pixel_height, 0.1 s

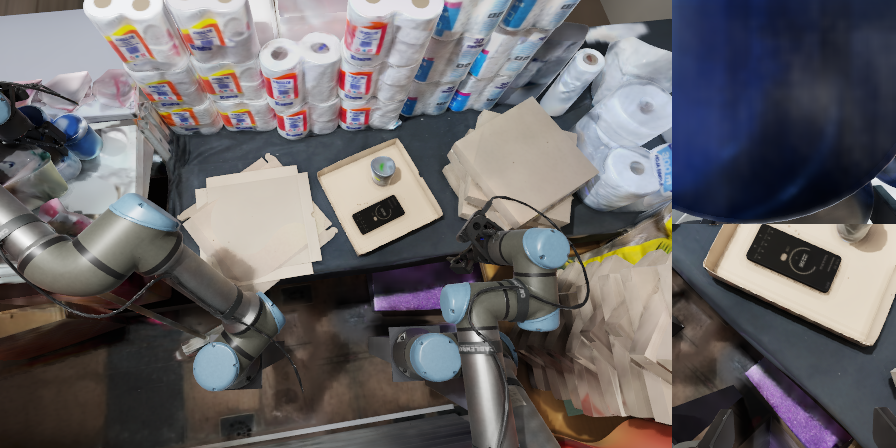R 353 948 225, -20 95 25, 61 -8 79, 88. L -741 907 450, 6 98 -18, 95 0 31, 87. Camera 1205, 2 96 29, 100 -3 0

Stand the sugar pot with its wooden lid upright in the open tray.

R459247257500500500500 L050159298500500500501
